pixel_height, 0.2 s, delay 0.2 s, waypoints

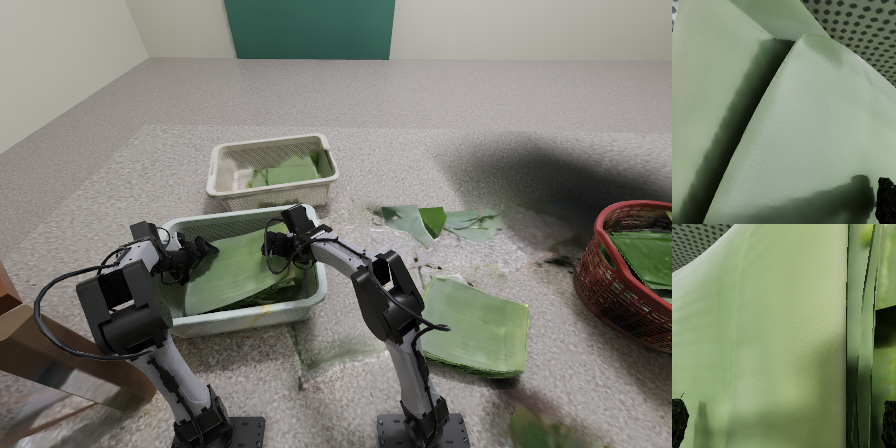R -182 695 555, -59 70 39, 80 58 17, 94. L -405 722 542, 37 75 55, 65 -63 43, 94. Camera 820, -1 72 69, 100 1 0

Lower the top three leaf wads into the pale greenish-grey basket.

R269253131504493503500 L215258106513508498499
